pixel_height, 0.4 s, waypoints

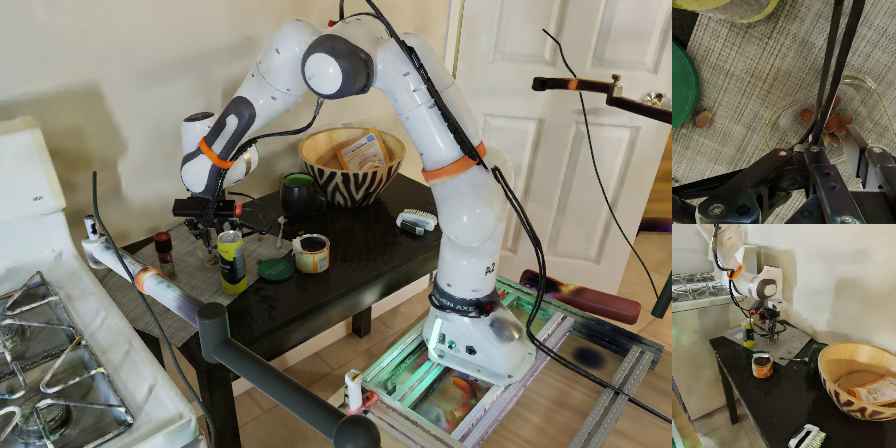R -296 817 1216, 0 100 0, -100 0 5, 22. Camera 859, 0 52 85, 100 0 0

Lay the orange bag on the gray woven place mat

R220225100500500500499
